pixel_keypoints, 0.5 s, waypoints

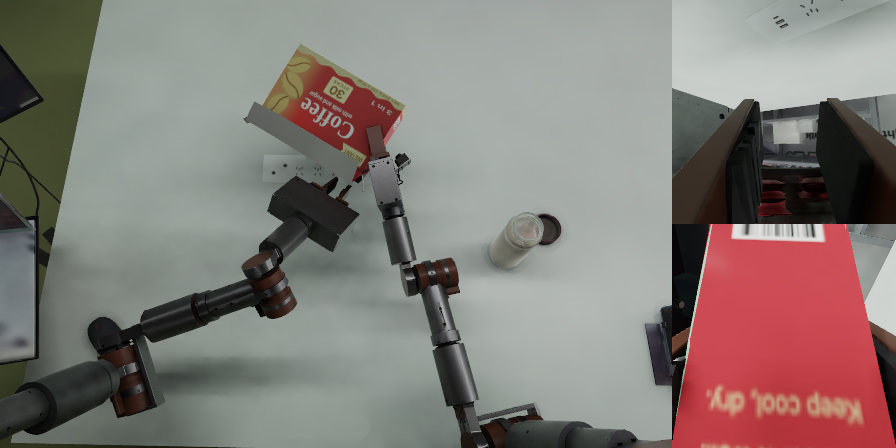R 77 -167 1112, -20 -97 15, 16 12 98, 42. L 6 -69 1138, 46 -47 75, -84 -52 18, 23. Camera 1191, 0 -36 -93

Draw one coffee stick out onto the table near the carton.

R553460496537365488541372484 L473490500495441500511455500
